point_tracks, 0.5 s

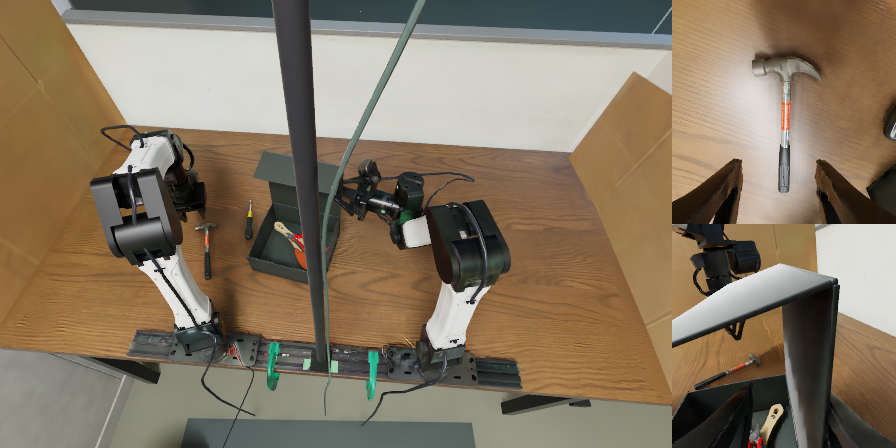R 1 -86 838, -94 -29 19, 34 -69 64, 37. L -377 -18 899, -2 59 81, 97 -18 16, 39. Camera 847, 1 -56 -83
0: (383.1, 202.9, 0.815)
1: (332.4, 196.7, 0.820)
2: (340.3, 182.3, 0.856)
10: (178.0, 186.8, 0.801)
11: (205.7, 215.3, 0.903)
12: (182.6, 219.3, 0.894)

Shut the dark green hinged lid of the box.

0: (377.1, 225.1, 0.797)
1: (325.7, 225.6, 0.816)
2: (331.0, 203.1, 0.819)
10: (176.4, 184.9, 0.798)
11: (205.1, 213.2, 0.901)
12: (181.8, 217.4, 0.892)
